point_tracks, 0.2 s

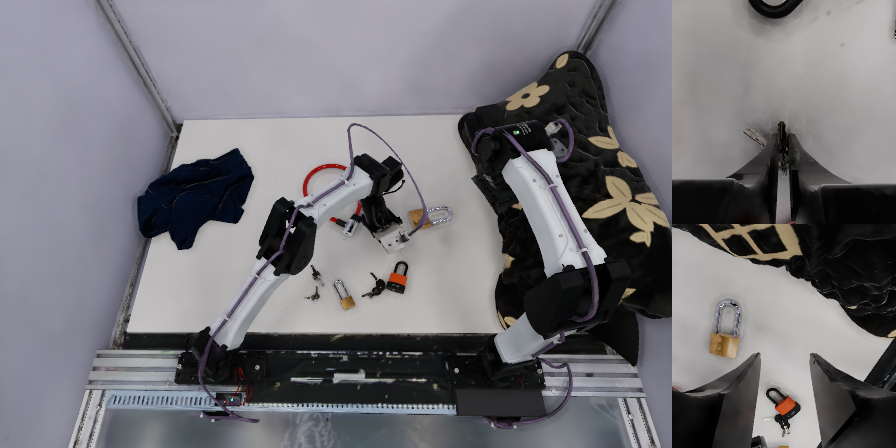R 339 -54 843, 52 17 84, 44 79 -43, 42. L 118 33 1069, 31 73 60, -88 47 -11, 7. Camera 965, -4 -50 -87
0: (485.3, 184.0, 0.742)
1: (488.4, 187.3, 0.856)
2: (506.4, 209.7, 0.830)
10: (368.5, 201.9, 0.997)
11: (376.1, 238.9, 1.067)
12: (384.8, 234.1, 1.071)

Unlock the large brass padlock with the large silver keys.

0: (485.3, 184.0, 0.742)
1: (488.2, 187.2, 0.856)
2: (506.4, 209.9, 0.829)
10: (368.6, 202.0, 0.999)
11: (377.6, 238.3, 1.070)
12: (384.1, 234.7, 1.072)
